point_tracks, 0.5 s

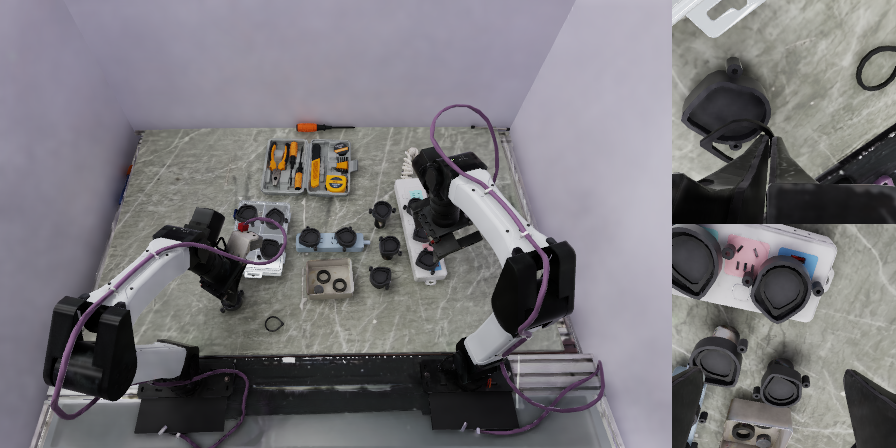R 214 37 934, 23 45 86, 33 80 -50, 88. L -236 168 946, 34 44 83, 79 34 -50, 3. Camera 953, 1 -52 -85
0: (428.6, 215.8, 0.831)
1: (420.1, 221.6, 0.961)
2: (441.4, 260.5, 0.907)
10: (201.1, 280.5, 0.847)
11: (236.6, 299.6, 0.941)
12: (229.8, 295.2, 0.952)

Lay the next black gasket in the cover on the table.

0: (428.6, 215.8, 0.831)
1: (420.0, 221.6, 0.962)
2: (441.4, 260.6, 0.907)
10: (203.8, 280.6, 0.859)
11: (238.2, 299.1, 0.954)
12: (232.6, 295.2, 0.964)
